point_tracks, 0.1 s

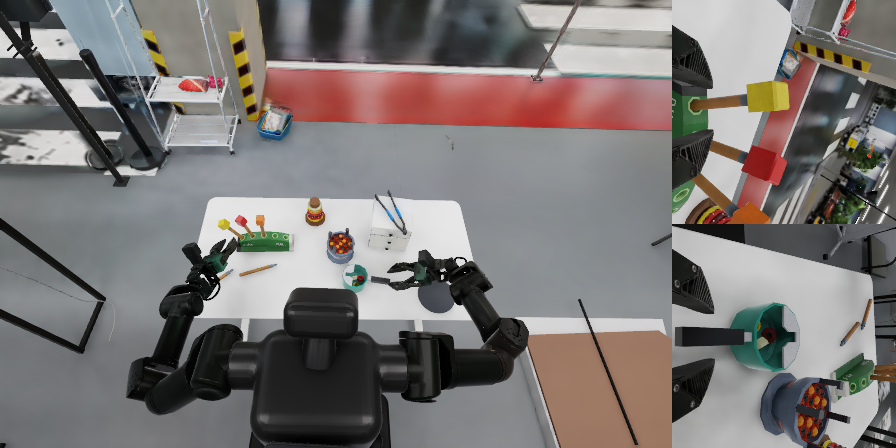R 205 210 1369, -82 20 53, 16 -82 55, 44. L -424 65 1401, 17 -58 80, 92 -20 -34, 41. Camera 1339, 2 -55 -83
0: (418.0, 274.2, 1.305)
1: (388.1, 285.7, 1.351)
2: (389.3, 270.7, 1.387)
10: (216.2, 260.1, 1.305)
11: (235.8, 238.9, 1.391)
12: (223.3, 241.7, 1.411)

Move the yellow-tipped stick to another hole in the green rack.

0: (417.9, 274.2, 1.305)
1: (388.1, 285.8, 1.351)
2: (389.3, 270.5, 1.387)
10: (213.2, 259.3, 1.302)
11: (233.6, 238.5, 1.389)
12: (221.1, 241.5, 1.410)
